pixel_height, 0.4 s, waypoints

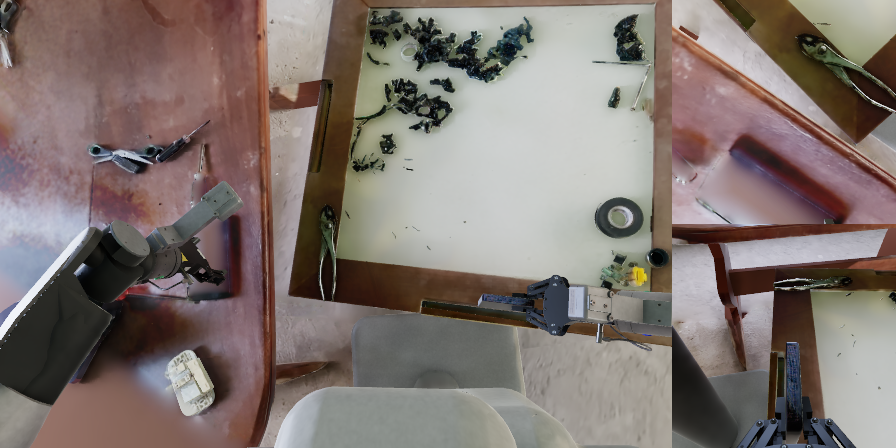R 127 813 47, -83 54 12, 15 0 99, 12. L -405 780 133, -3 99 16, 62 14 -77, 70. Camera 977, -20 95 22, 98 21 0

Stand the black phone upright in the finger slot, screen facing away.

R520310160500499500488 L207257197
